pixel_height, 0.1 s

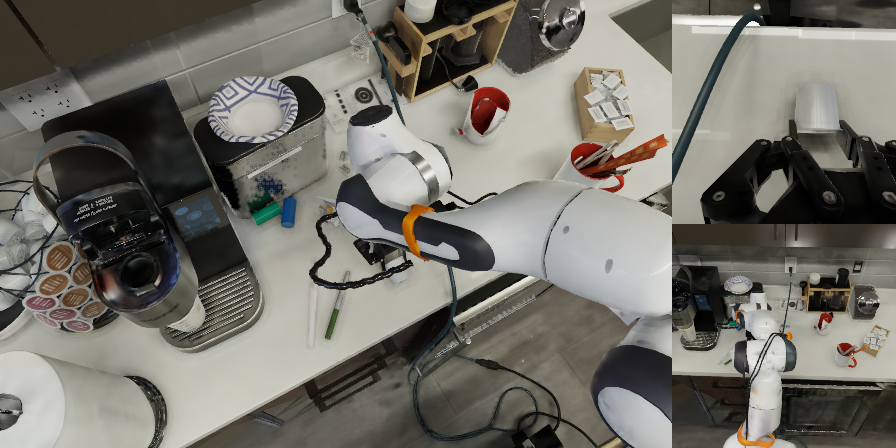R 114 873 337, 18 93 -33, -88 0 -48, 44. Camera 902, 0 90 43, 100 0 0

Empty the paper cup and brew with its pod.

R394256081500500500460
